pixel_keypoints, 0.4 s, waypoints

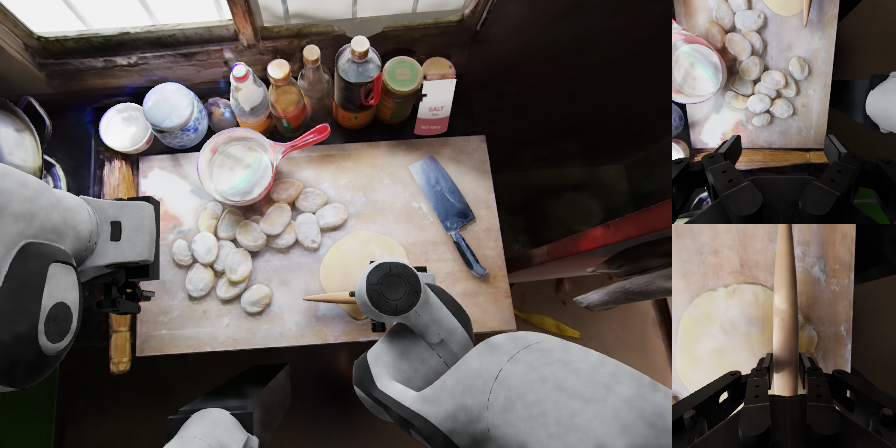R 79 149 834, 2 21 98, 1 98 -21, 26. L -272 55 591, 3 23 97, 10 97 -23, 85. Camera 908, 0 -22 -98

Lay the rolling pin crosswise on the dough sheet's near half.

R533607515529604509530618515
